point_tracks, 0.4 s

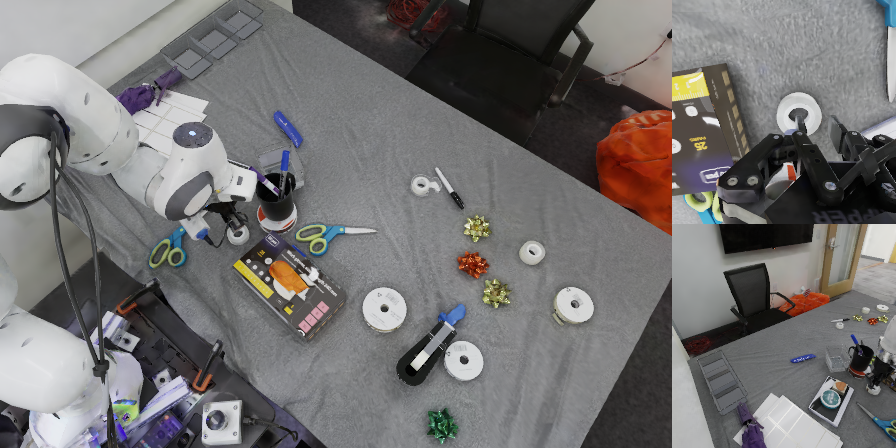R -255 -3 1128, 0 46 89, -60 -71 37, 30. Camera 1052, 0 -45 -89
0: (220.5, 197.7, 1.021)
1: (236.8, 230.2, 1.118)
2: (226.1, 215.5, 1.137)

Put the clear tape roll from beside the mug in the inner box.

0: (219.4, 198.7, 1.022)
1: (235.9, 231.0, 1.119)
2: (225.3, 216.4, 1.137)
